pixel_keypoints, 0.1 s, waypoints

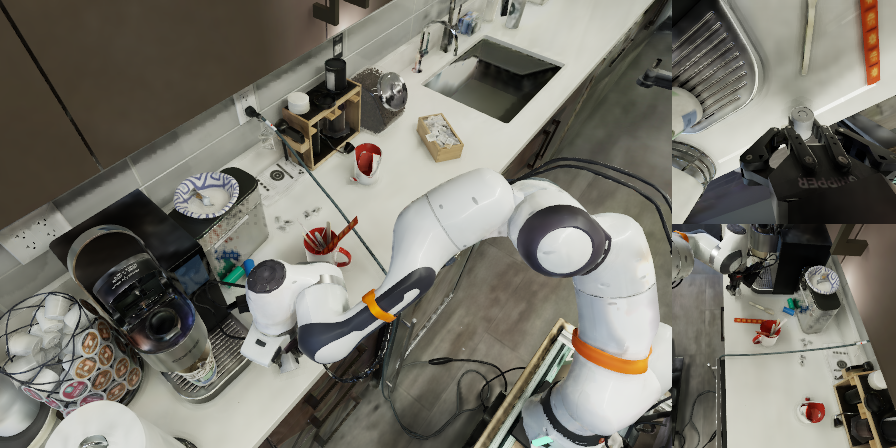R -111 314 972, 2 66 76, 95 -24 19, 35. Camera 999, -1 -62 -79

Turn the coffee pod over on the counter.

R443666512447711505456707499
